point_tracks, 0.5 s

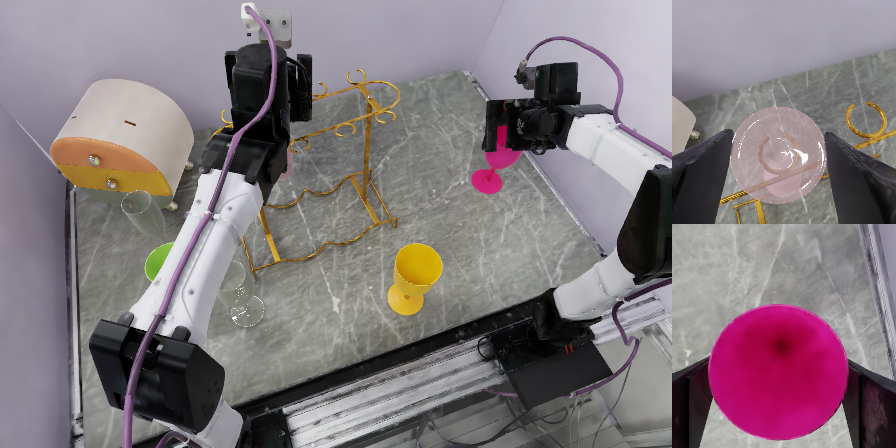R 373 -179 910, -4 -21 98, 100 -5 3, 91. L -103 -221 679, -7 -72 69, 99 -1 10, 69. Camera 833, 0 -51 -86
0: (534.5, 143.7, 0.793)
1: (481.7, 143.4, 0.908)
2: (531.5, 141.0, 0.912)
10: (270.4, 130.3, 0.597)
11: (300.2, 89.2, 0.684)
12: (245.2, 87.7, 0.675)

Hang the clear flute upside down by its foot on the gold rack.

0: (534.6, 143.6, 0.793)
1: (481.5, 143.4, 0.908)
2: (531.7, 141.0, 0.912)
10: (272.5, 132.3, 0.606)
11: (289.6, 93.0, 0.693)
12: (260.4, 92.2, 0.688)
